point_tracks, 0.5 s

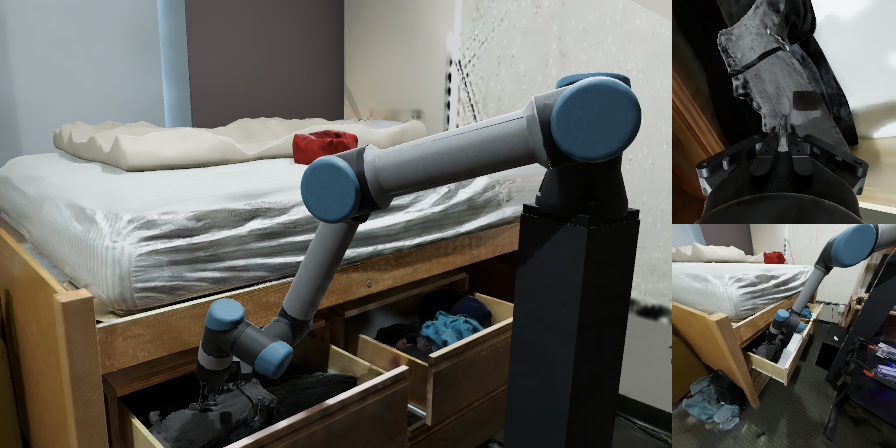R -308 419 1281, -28 81 51, 26 57 -78, 8. Camera 203, 0 -97 -22
0: (212.8, 368.5, 1.219)
1: (204.0, 398.4, 1.292)
2: (204.9, 408.4, 1.270)

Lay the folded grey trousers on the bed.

0: (220.5, 337.5, 1.172)
1: (211.1, 371.8, 1.241)
2: (211.9, 378.8, 1.226)
